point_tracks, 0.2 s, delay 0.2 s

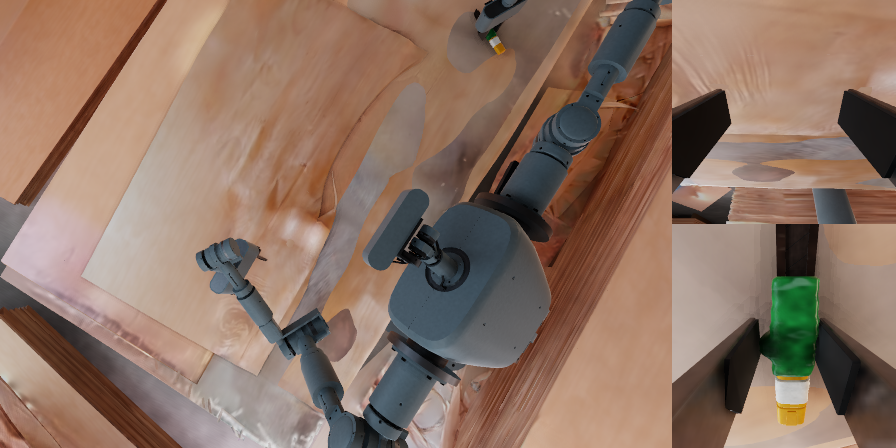R 509 -644 1467, 1 7 100, 86 -51 3, 40. L -251 145 1342, 21 19 96, 49 -87 6, 88. Camera 1455, 0 -6 -100
0: (501.1, 11.6, 1.347)
1: (480.4, 36.1, 1.466)
2: (495.6, 27.1, 1.468)
10: (237.4, 267.8, 1.226)
11: (262.8, 256.0, 1.345)
12: (245.0, 286.7, 1.338)

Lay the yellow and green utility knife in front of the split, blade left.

0: (500.4, 12.3, 1.287)
1: (484.0, 34.6, 1.406)
2: (488.8, 30.9, 1.407)
